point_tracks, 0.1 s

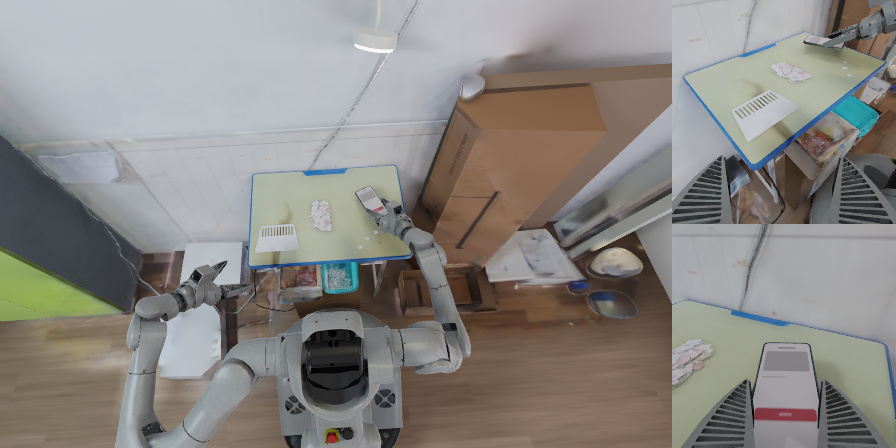R 157 -75 1473, -40 -44 80, 88 -42 21, 76. L -339 174 1250, 48 -20 85, 78 54 -31, 119. Camera 1327, -2 -47 -88
0: (390.1, 218.3, 1.377)
1: (364.5, 210.5, 1.463)
2: (384.7, 200.8, 1.483)
10: (210.8, 286.6, 1.147)
11: (252.0, 286.5, 1.228)
12: (223.9, 262.9, 1.272)

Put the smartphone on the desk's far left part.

0: (384.1, 216.6, 1.375)
1: (359.8, 208.3, 1.461)
2: (377.8, 199.6, 1.479)
10: (210.7, 286.6, 1.147)
11: (251.9, 286.5, 1.229)
12: (223.9, 262.8, 1.271)
